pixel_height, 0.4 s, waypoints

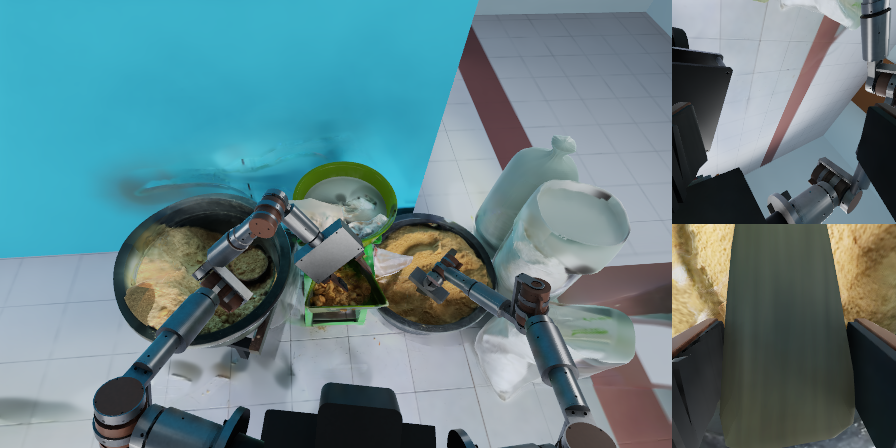R 381 1413 688, 12 93 34, 74 14 -66, 47. L 75 901 468, 66 70 -28, 75 -56 36, 66. Camera 1741, 2 82 57, 100 -3 0

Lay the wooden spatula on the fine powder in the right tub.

R437294241519473477487 L356277840500500500501
